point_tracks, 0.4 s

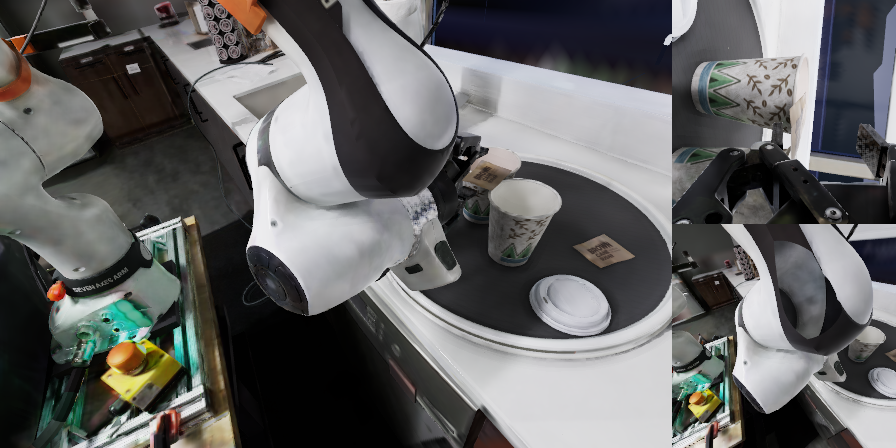R 195 -74 466, 71 -35 61, 3 -85 -53, 60. Camera 447, -15 -73 -67
0: (427.7, 197.1, 0.393)
1: (466.7, 196.6, 0.487)
2: (480.8, 144.2, 0.445)

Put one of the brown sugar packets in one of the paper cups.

0: (433.7, 197.1, 0.403)
1: (471.9, 198.8, 0.496)
2: (487.5, 147.6, 0.454)
